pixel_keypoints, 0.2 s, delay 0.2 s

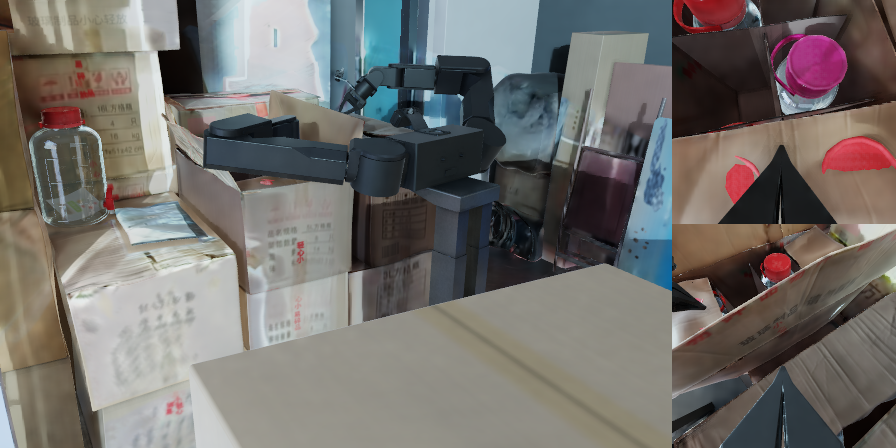R 15 -365 1961, -68 68 28, 4 -35 94, 0. L -171 -164 1789, -15 63 76, 95 -12 28, 0. Camera 1343, 0 -94 -34

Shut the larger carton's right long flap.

R530296500 L446375501446418501440419501
